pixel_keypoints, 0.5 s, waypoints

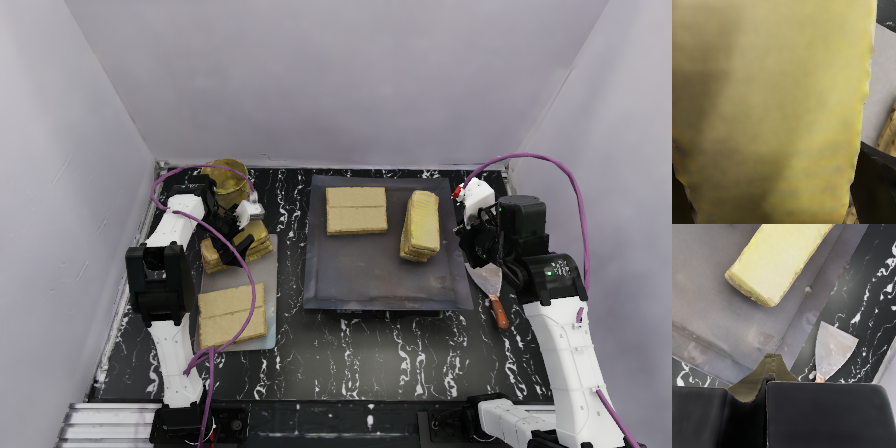R 260 37 791, -25 -26 93, 87 -48 10, 0. L -267 71 1058, 49 42 77, 44 64 -63, 88. Camera 985, 3 -53 -85

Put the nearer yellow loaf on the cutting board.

R665558500623530500631523500 L359508476401556470390512480
